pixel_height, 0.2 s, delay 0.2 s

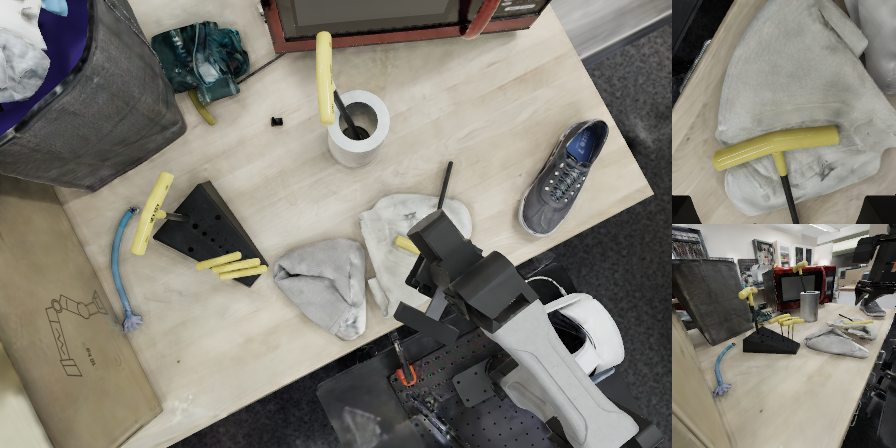R 181 784 7, -5 100 8, -89 -8 44, 35. Camera 896, 0 100 4, 100 0 0

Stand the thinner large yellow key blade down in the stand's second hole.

R438235068489504495501
